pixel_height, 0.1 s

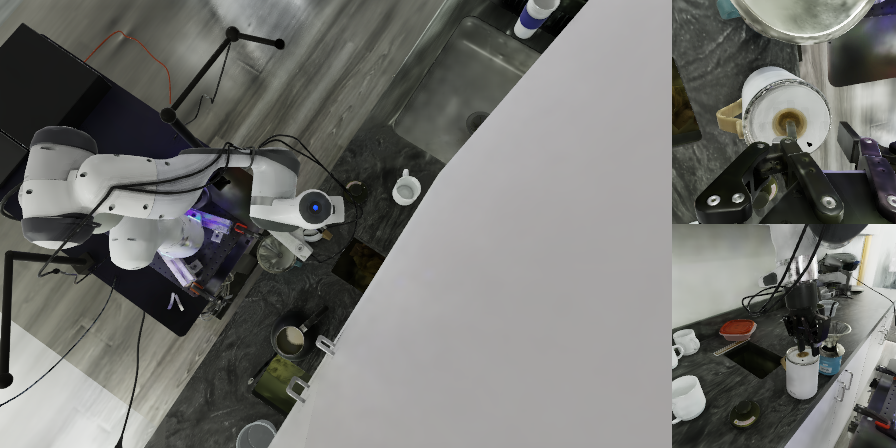R -106 1173 216, -16 98 14, -73 -21 65, 44. Camera 1327, -1 99 16, 100 1 0

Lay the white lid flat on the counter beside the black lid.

R303215148501499500499
